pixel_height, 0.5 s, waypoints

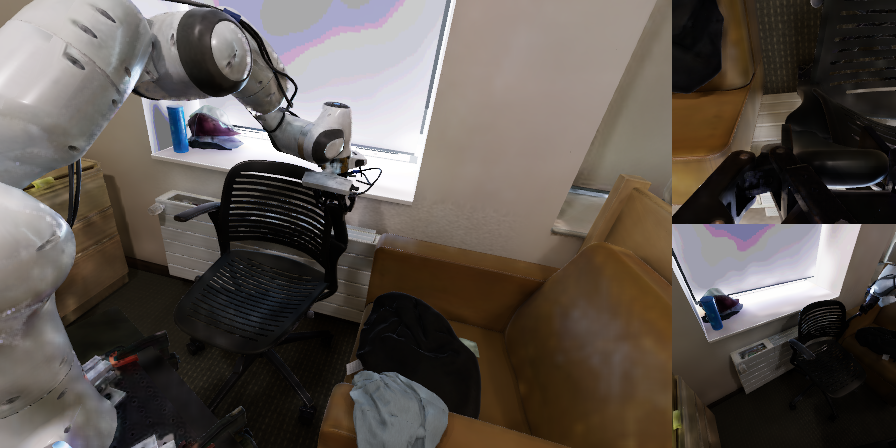R 34 479 921, 6 99 14, -93 1 37, 53. Camera 523, 4 48 87, 100 -8 0

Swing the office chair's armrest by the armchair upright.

R338207060493497504460
